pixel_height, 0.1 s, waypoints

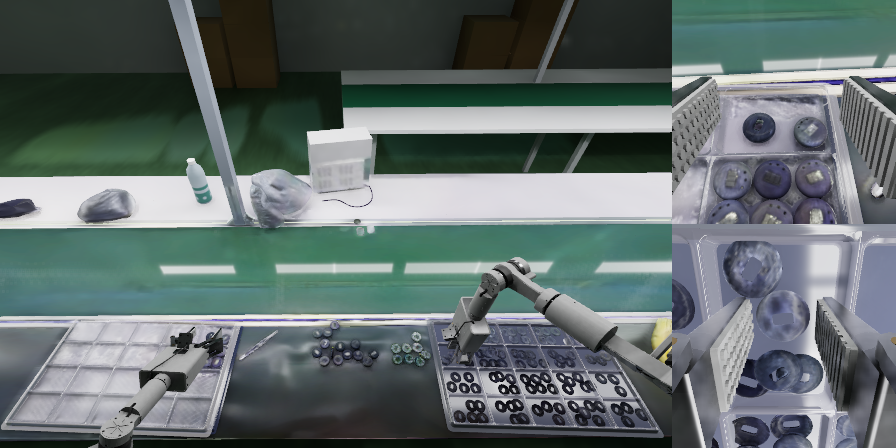R 321 857 408, 0 100 1, 1 -1 100, 32. L -344 778 425, 5 55 83, 100 0 -6, 61. Base. Camera 875, 0 68 74, 100 0 0

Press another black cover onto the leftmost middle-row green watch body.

R454353018499501501496 L207333098499500500501
